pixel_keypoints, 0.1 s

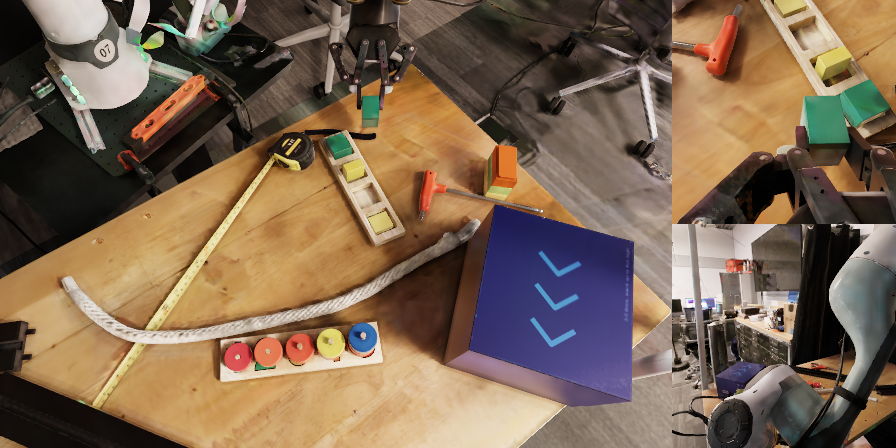R 55 -198 698, -2 93 37, -100 -3 3, 27. Camera 602, 0 -45 -89

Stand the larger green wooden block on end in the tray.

R544195425539321462527318463
